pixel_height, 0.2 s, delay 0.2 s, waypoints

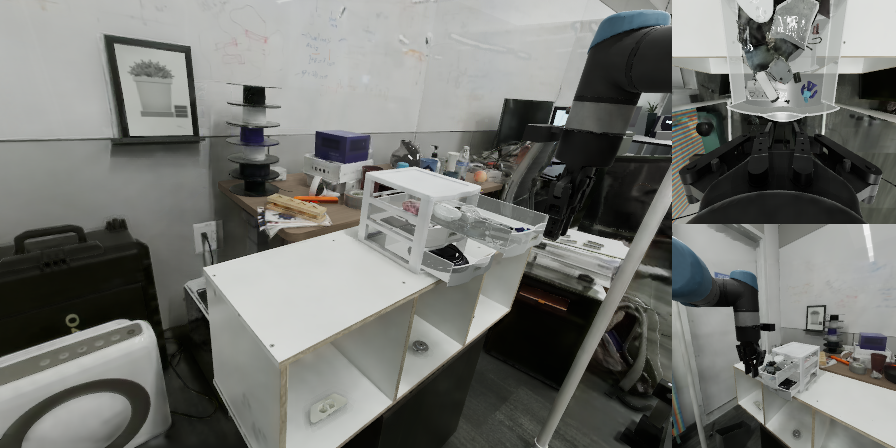R 388 188 501, 0 100 -1, 77 1 63, 30. Camera 653, 3 39 92, 100 -8 0

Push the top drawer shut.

R542221466501500500501
